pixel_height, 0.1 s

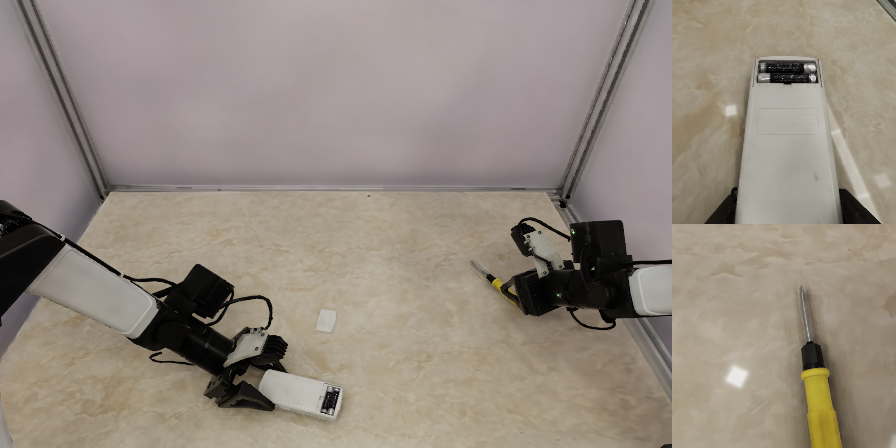R 323 606 544, -32 68 66, 91 1 42, 40. L -100 657 377, 78 60 -18, -23 0 -97, 54. Camera 670, 0 65 76, 100 0 0

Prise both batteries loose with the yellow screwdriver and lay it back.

R516281069506496502500 L273385013500497502460
